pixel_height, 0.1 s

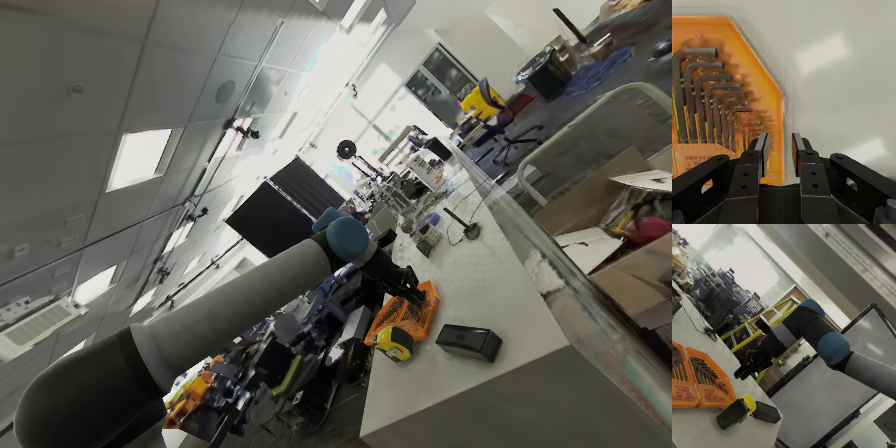R -65 314 668, 1 100 0, 66 0 -75, 22. Camera 386, -8 7 99, 66 75 0

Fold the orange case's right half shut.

R425305039500500500501
